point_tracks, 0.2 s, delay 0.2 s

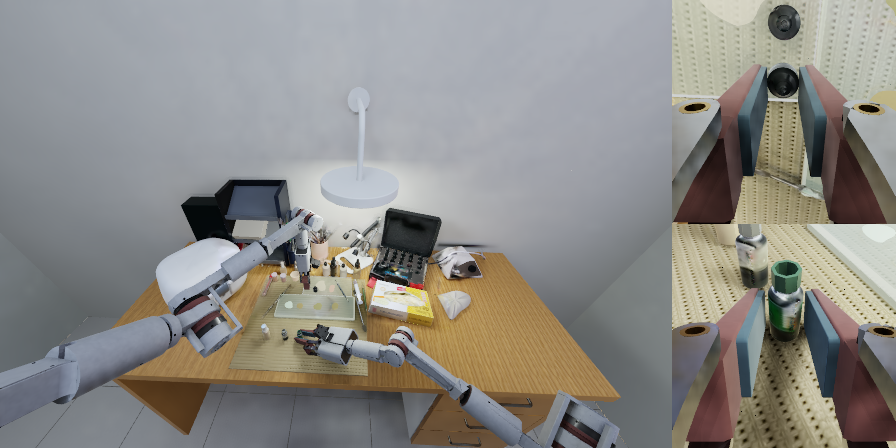R -109 358 728, -77 16 62, 47 -52 72, 21. L -110 228 872, 1 82 58, -1 58 -82, 16. Base. Camera 734, -1 -82 -57
0: (330.3, 342.6, 0.654)
1: (298.1, 342.2, 0.713)
2: (305.4, 331.1, 0.742)
10: (304.4, 261.0, 0.803)
11: (306.6, 287.6, 0.858)
12: (307.7, 280.1, 0.887)
base: (0.000, 0.000, 0.000)

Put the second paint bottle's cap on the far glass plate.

0: (330.4, 342.5, 0.654)
1: (296.6, 344.5, 0.707)
2: (306.7, 329.1, 0.748)
10: (305.6, 264.1, 0.809)
11: (308.1, 289.8, 0.865)
12: (309.0, 283.5, 0.891)
